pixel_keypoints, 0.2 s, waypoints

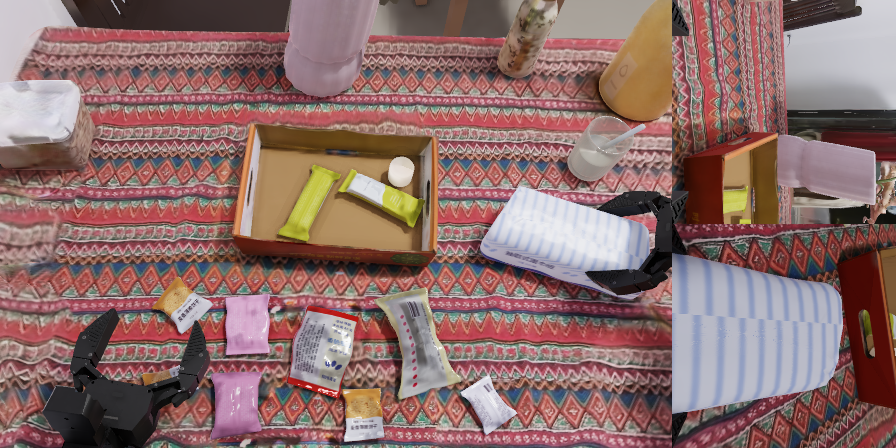R 399 35 913, -62 13 77, 33 -86 40, 108. L -238 116 772, 13 -75 65, 99 14 -5, 108. Camera 877, 1 -42 -91

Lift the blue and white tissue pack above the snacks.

R821520506737585506749482506
